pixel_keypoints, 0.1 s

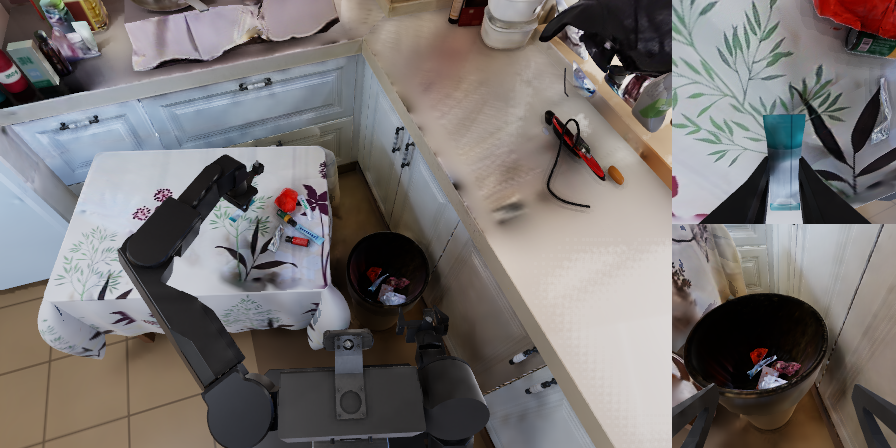R 244 257 1173, -5 -62 78, 100 -5 3, 99. L -277 -50 1164, -2 54 84, 82 48 -30, 21. Camera 1054, 1 -53 -85

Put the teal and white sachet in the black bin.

R591679500561630500601626500 L399437498412479500404470498
